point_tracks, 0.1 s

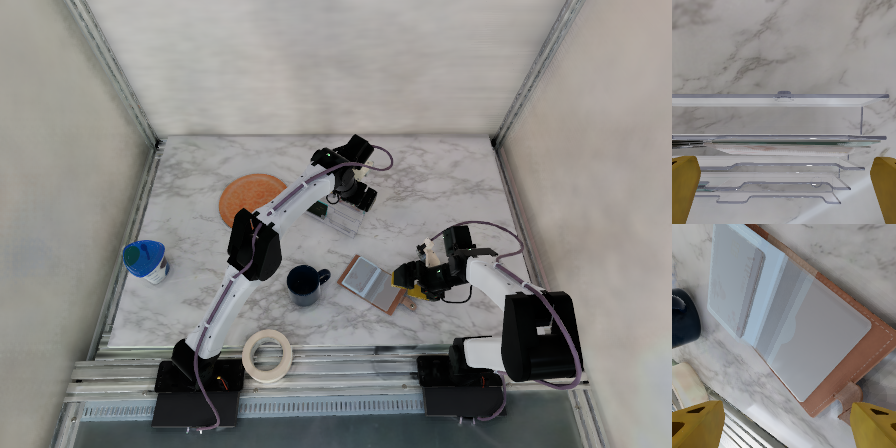R 170 161 971, -68 32 66, 73 41 55, 63. L 43 -79 1060, 19 18 97, 86 44 -25, 86. Camera 970, 2 -51 -86
0: (443.2, 276.6, 0.891)
1: (392.0, 281.9, 0.948)
2: (412.6, 292.4, 0.993)
10: (344.2, 183.5, 0.944)
11: (368.2, 204.0, 1.047)
12: (335.0, 187.8, 1.074)

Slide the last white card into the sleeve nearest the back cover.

0: (443.2, 276.5, 0.891)
1: (391.8, 281.8, 0.948)
2: (412.7, 292.5, 0.994)
10: (345.1, 183.2, 0.947)
11: (368.6, 203.9, 1.049)
12: (335.9, 187.7, 1.076)
